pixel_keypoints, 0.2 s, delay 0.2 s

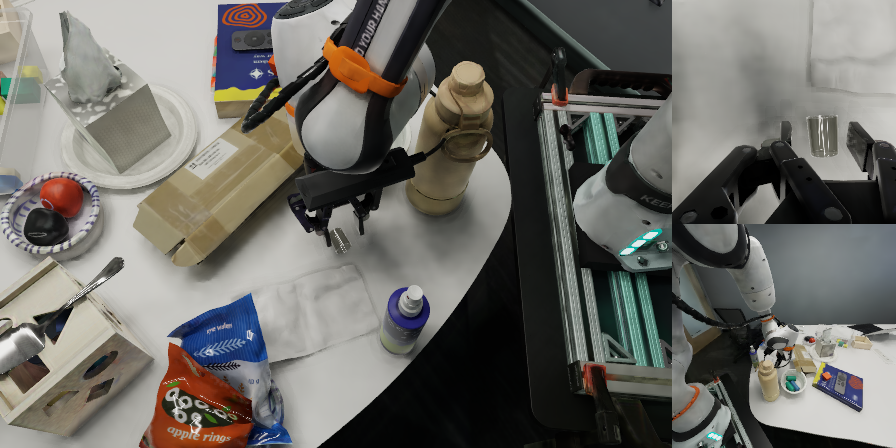R 11 13 772, 12 71 69, -94 31 -15, 48. Camera 727, 0 -46 -89

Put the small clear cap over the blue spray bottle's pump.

R483408547519504512481525511
